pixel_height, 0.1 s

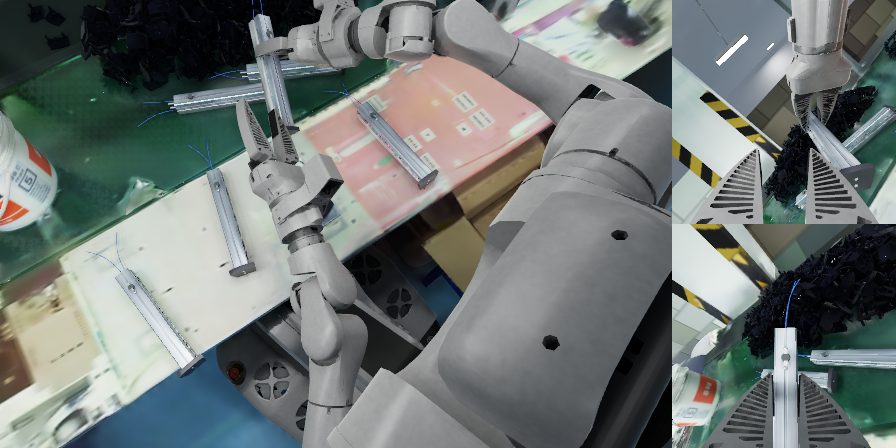R -130 652 612, -70 59 40, 71 60 37, 33. L -132 615 446, -35 -3 94, 60 76 25, 63. Base. Camera 834, 0 93 36, 100 0 0

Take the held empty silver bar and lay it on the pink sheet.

R283060168503498488467 L255129211500497494501 B500500500
